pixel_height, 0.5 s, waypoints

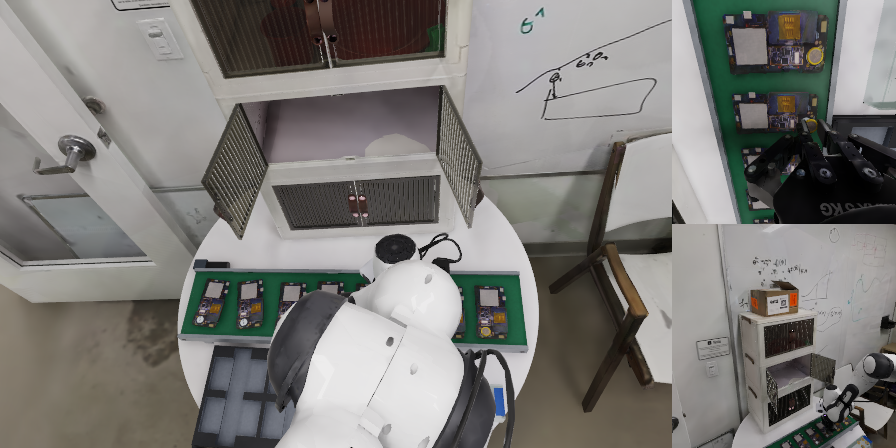R -13 1086 400, 0 100 -1, -8 -1 -100, 19. Camera 1166, -13 84 53, 99 15 0

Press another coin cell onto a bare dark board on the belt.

R401327059501503499481
